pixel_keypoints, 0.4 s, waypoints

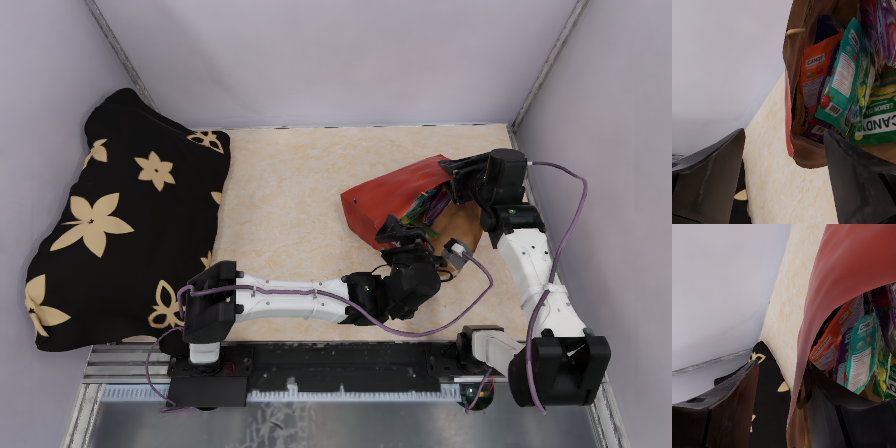R 250 -120 856, -10 -52 85, 28 80 52, 38. L 136 11 788, 29 -76 58, 58 62 53, 63. Camera 957, -3 -50 -87

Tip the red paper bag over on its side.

R631458515595418518599448511 L559550553577498543560466550
